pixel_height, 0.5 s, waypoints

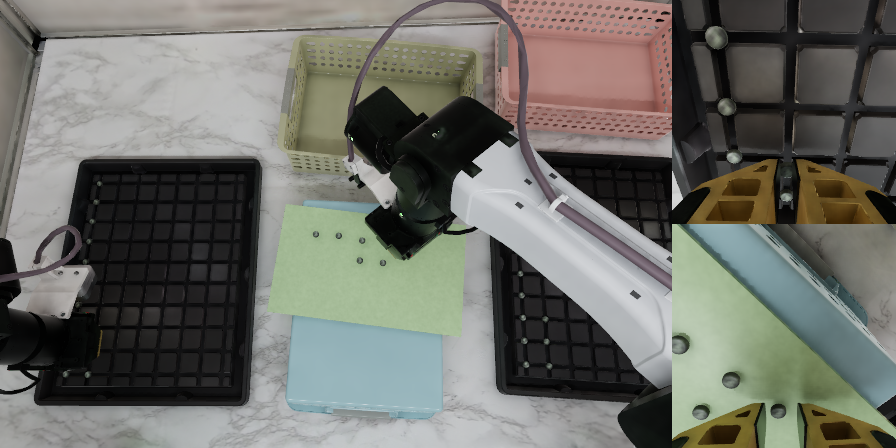R 84 588 180, -1 100 0, 78 1 63, 18. L -354 654 45, -1 100 2, 100 1 0, 7. Camera 694, -1 95 32, 100 1 0

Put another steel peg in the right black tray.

R408241099499500498501 L088348033498500499495
